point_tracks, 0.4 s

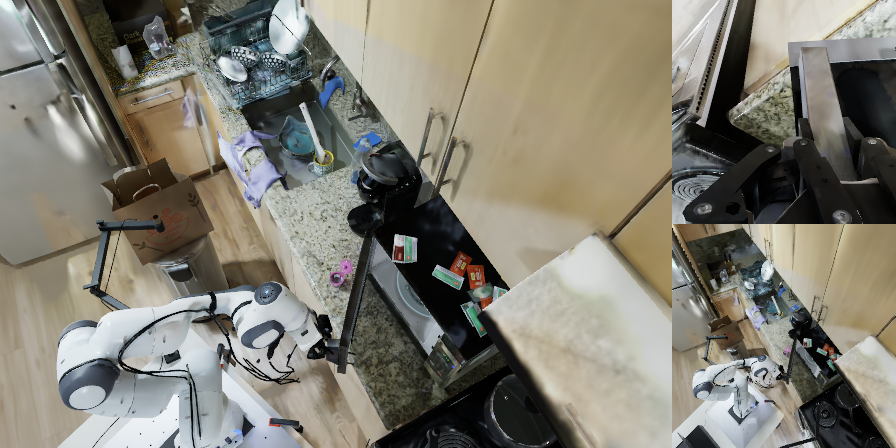R -16 360 1488, 44 57 70, 25 -82 51, 25. Camera 1654, 2 -52 -85
0: (311.1, 330.3, 1.405)
1: (328.6, 355.1, 1.477)
2: (332.6, 340.5, 1.500)

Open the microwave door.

0: (288.1, 316.0, 1.423)
1: (306.4, 341.2, 1.494)
2: (310.4, 333.5, 1.506)
